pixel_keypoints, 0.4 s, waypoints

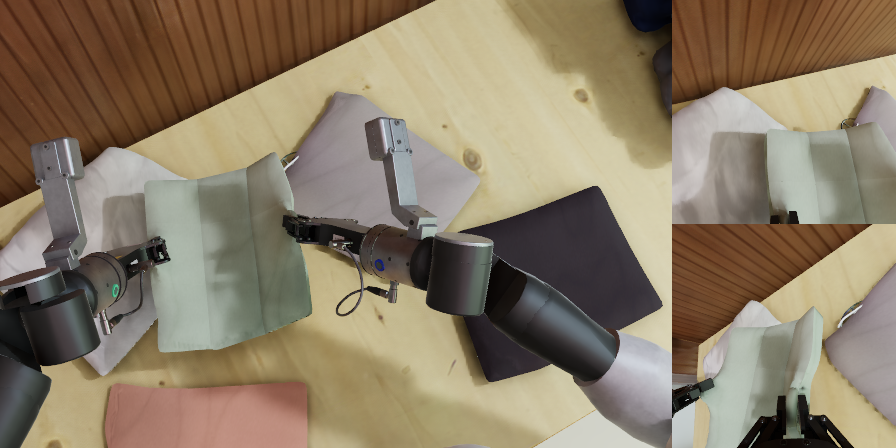R -49 -2 1023, -68 -18 71, 72 1 69, 10. L -226 27 1017, 16 -20 97, 96 -22 -20, 9. Camera 1092, 0 -35 -94

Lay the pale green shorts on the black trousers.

R673528506582506501591506496 L412598497453546493439553494
